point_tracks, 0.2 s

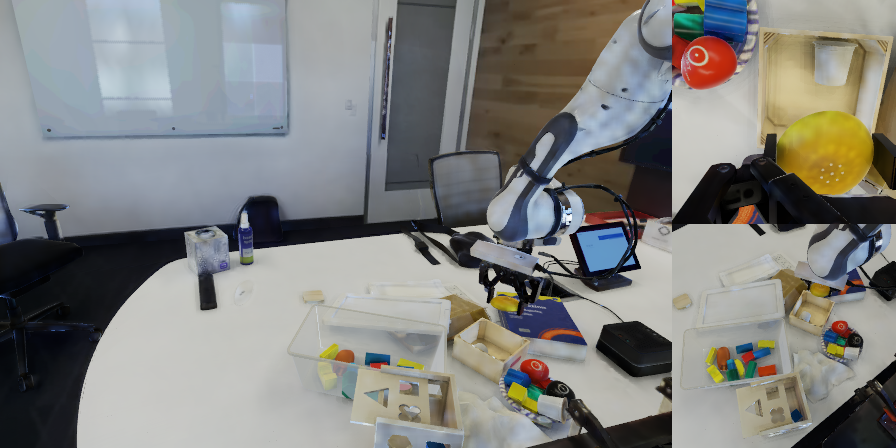R 406 198 977, 0 94 35, -70 -25 67, 70. Camera 676, 3 -93 -36
0: (512.3, 261.0, 0.936)
1: (523.2, 313.5, 0.947)
2: (486.9, 299.1, 1.007)

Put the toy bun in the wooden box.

0: (511.0, 273.0, 0.947)
1: (511.9, 321.3, 0.973)
2: (492.4, 312.2, 1.007)
